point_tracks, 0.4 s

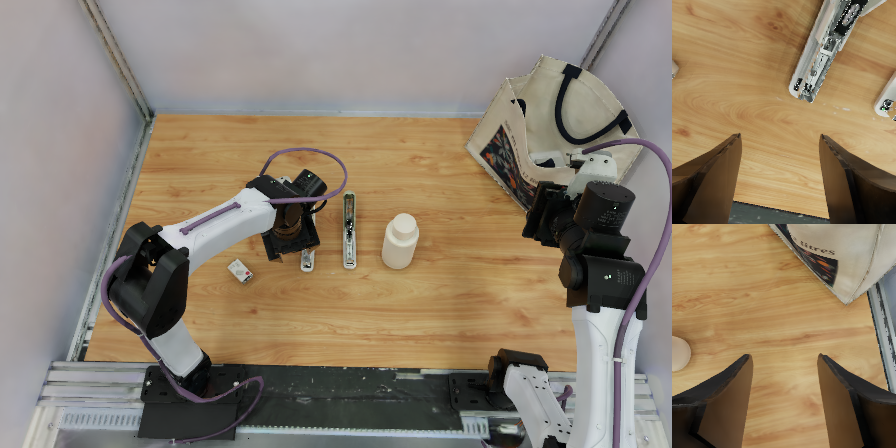R 366 -15 787, 15 -48 87, 99 15 -9, 50. L -92 59 974, -6 23 97, 95 -29 13, 57. Camera 970, -1 -50 -86
0: (566.7, 252.1, 0.683)
1: (525.7, 212.6, 0.790)
2: (567.1, 218.6, 0.784)
10: (291.6, 240.4, 0.857)
11: (310.3, 246.2, 0.979)
12: (276.2, 256.8, 0.969)

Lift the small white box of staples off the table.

0: (566.6, 252.0, 0.683)
1: (525.7, 212.6, 0.791)
2: (566.9, 218.5, 0.785)
10: (257.7, 245.6, 0.863)
11: (278.8, 256.3, 0.982)
12: (249.9, 272.0, 0.966)
